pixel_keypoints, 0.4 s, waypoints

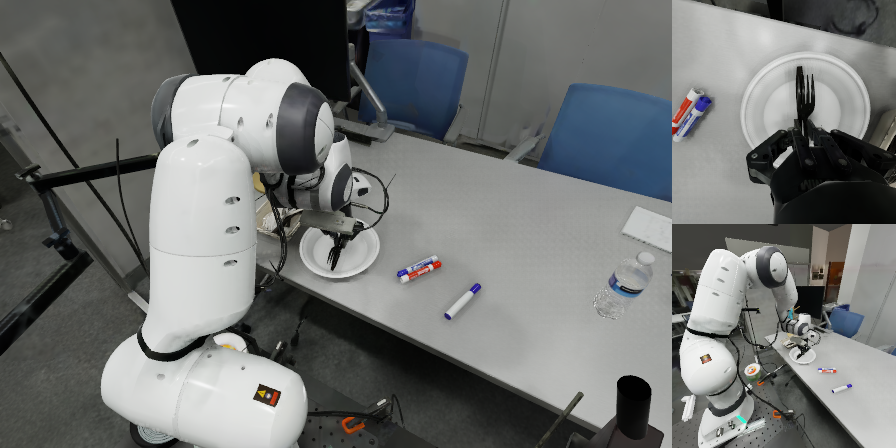R 12 52 1113, 7 71 70, -94 -19 29, 19. Camera 866, -8 -70 -71

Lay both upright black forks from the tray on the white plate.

R502483500508531503502528498
